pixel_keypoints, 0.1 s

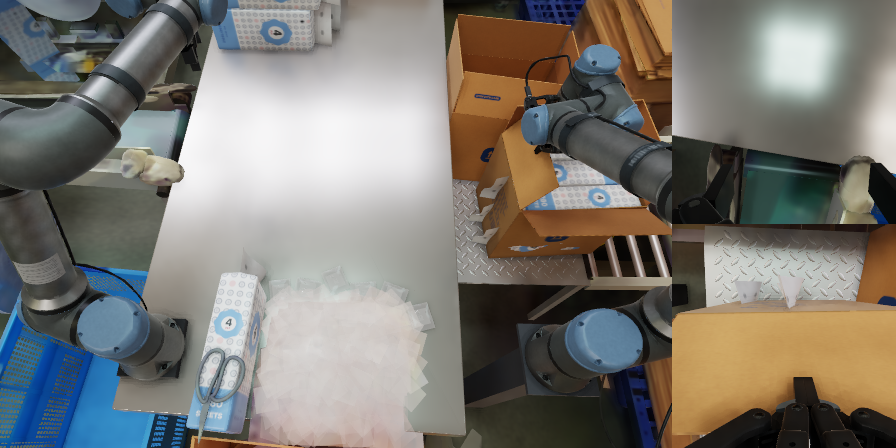R 536 -195 1189, 1 44 90, -2 -90 44, 1. L -344 -415 1124, 1 44 90, 13 89 -44, 88. Camera 1415, -1 -44 -90

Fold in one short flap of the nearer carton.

R726350509706396509706390506 L348190500
